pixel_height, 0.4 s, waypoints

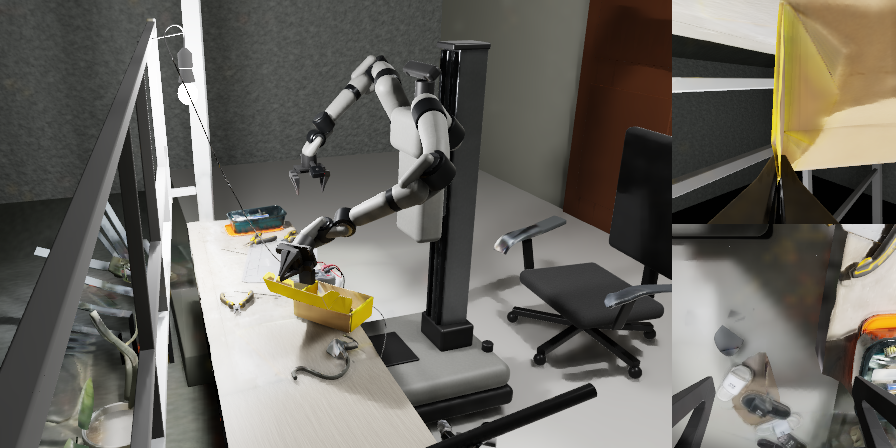R -94 677 2209, 2 100 -1, -94 1 -35, 89. L -138 683 1479, -44 40 -81, 87 -5 -49, 2. Camera 816, 0 34 94, 100 0 0

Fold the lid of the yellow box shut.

R310190139500500500500 L284276133494499502521
